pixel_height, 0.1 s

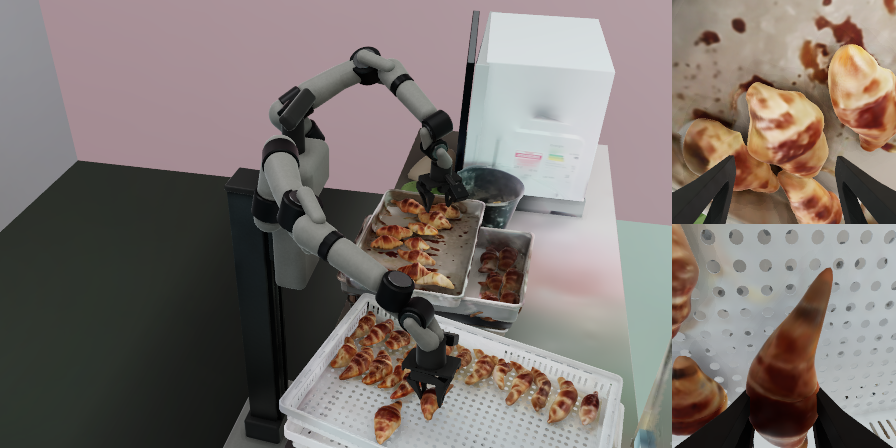R 191 1049 916, 7 98 -19, 88 -15 -45, 33. L 279 1007 1563, 0 100 0, -91 0 -41, 62. Base. Camera 1318, 0 56 83, 100 0 0

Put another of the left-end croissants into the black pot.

R431401265500500500499 L437208305500502501501
